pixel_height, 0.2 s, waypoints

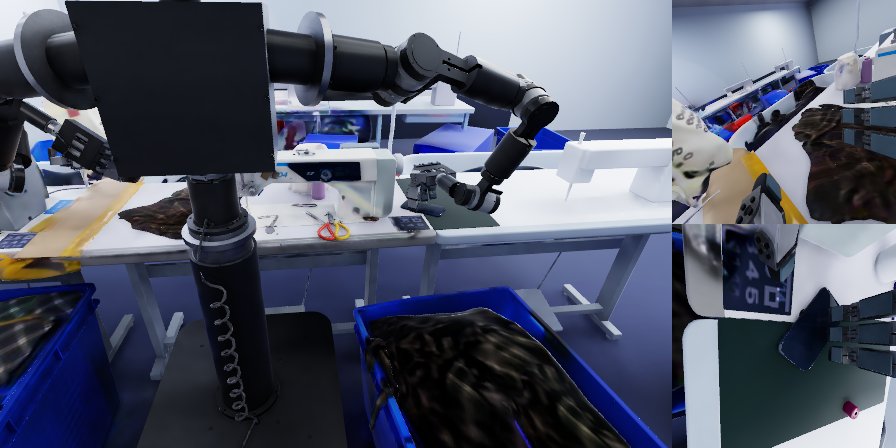R 294 579 1167, 1 100 -10, -53 -8 -84, 86, tips -112 -50 140, -139 -148 138, -114 -169 138, -88 -187 130. L -754 423 1159, -9 36 93, 99 -3 11, 114, tips -112 41 144, -161 174 130, -136 196 130, -109 215 122. Camera 621, 0 49 87, 100 0 0

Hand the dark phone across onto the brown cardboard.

R418205040500500500499t500500500m499499500r499499500 Li500500500m500500500r500500500
